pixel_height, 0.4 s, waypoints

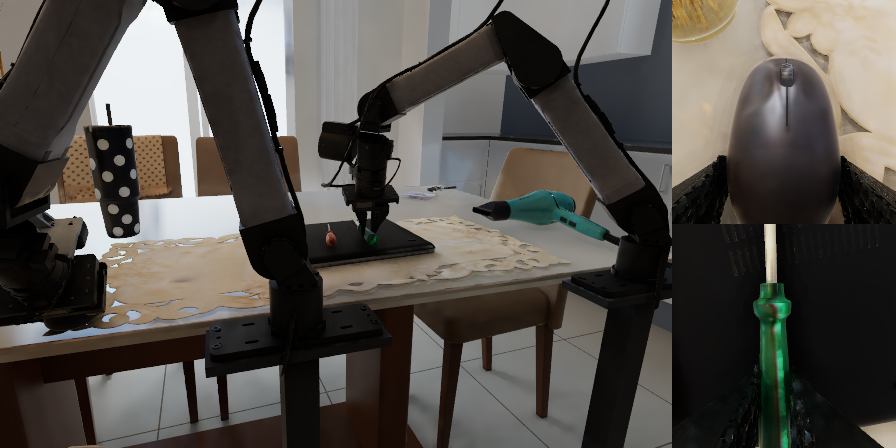R 65 225 785, -1 97 24, 99 -2 13, 19. L -354 248 487, -22 70 68, 95 -1 32, 65. Camera 268, 0 26 97, 100 0 0

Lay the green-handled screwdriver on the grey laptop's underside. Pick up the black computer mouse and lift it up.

R367231044500500500546 L080290044501500500459
